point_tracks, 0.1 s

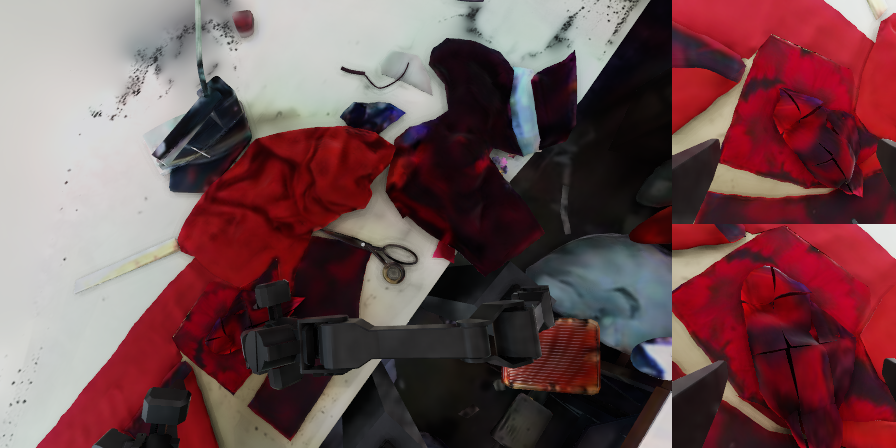R -148 210 690, -63 15 76, -17 -98 5, 86. L -281 319 603, -14 -29 95, 25 -94 -25, 86. Camera 836, 0 -15 -99
0: (294.6, 335.1, 0.599)
1: (266.5, 355.5, 0.687)
2: (258.1, 302.8, 0.692)
10: (150.2, 473.1, 0.489)
11: (179.6, 381.4, 0.590)
12: (171.4, 430.4, 0.616)

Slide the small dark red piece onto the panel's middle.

0: (294.6, 335.2, 0.598)
1: (266.5, 355.6, 0.687)
2: (258.1, 302.8, 0.692)
10: (150.0, 474.0, 0.487)
11: (179.1, 381.8, 0.587)
12: (170.8, 431.0, 0.613)
